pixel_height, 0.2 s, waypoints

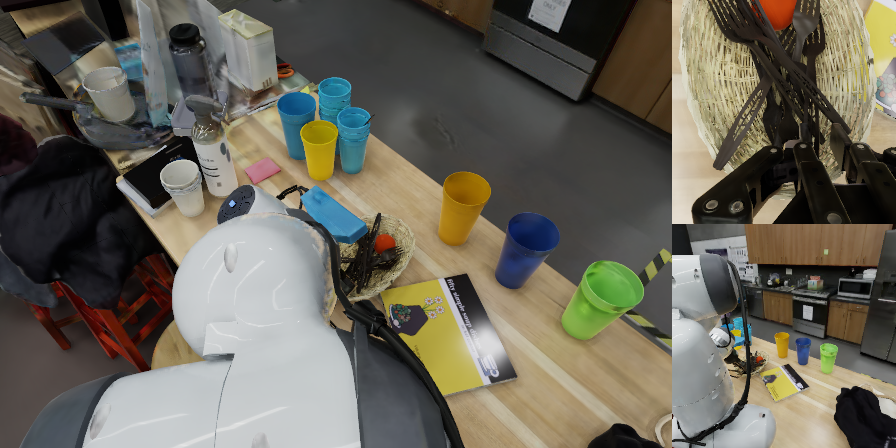R 16 763 474, 45 87 19, 61 -14 -78, 23. Camera 821, 0 78 63, 100 0 0

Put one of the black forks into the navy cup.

R346284052500500501499
